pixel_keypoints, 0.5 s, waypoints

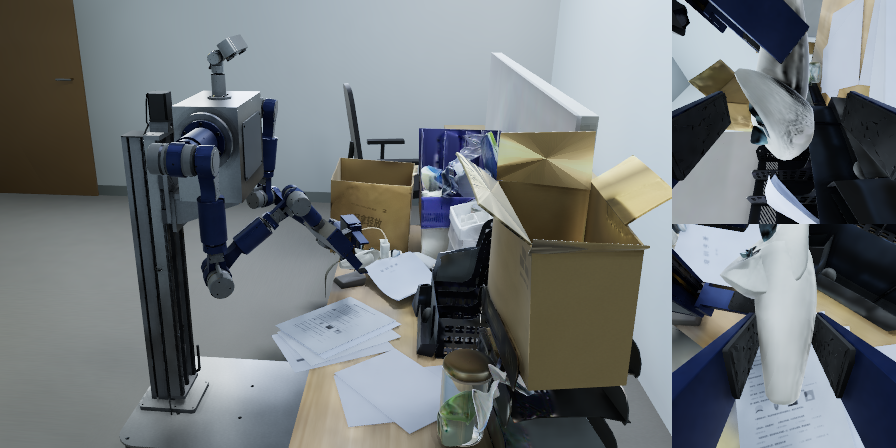R 49 111 1865, 56 62 55, 48 30 -82, 40. L 81 99 1913, 28 33 -90, -1 94 34, 86. Camera 940, 0 -94 -34

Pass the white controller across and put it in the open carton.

R494521498515556489519559507 L518531489529565484530539493
